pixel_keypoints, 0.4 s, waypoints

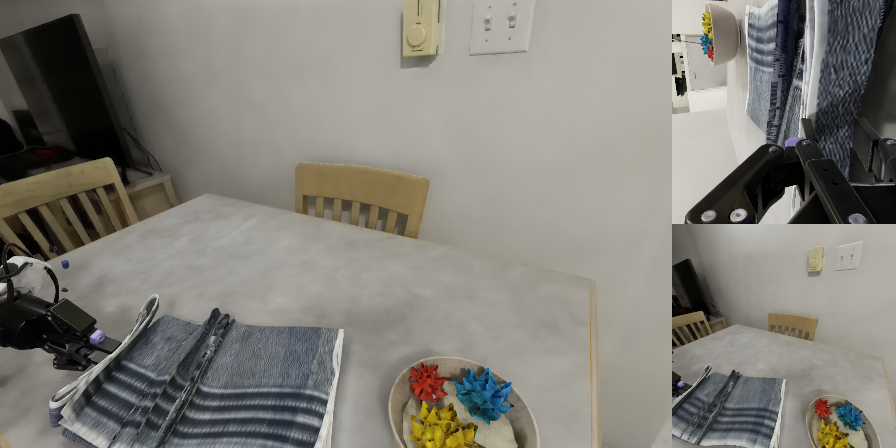R -350 202 513, 93 36 0, -32 83 47, 33. Camera 429, -9 -89 -45

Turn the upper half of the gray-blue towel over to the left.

R204644498274676506275689477
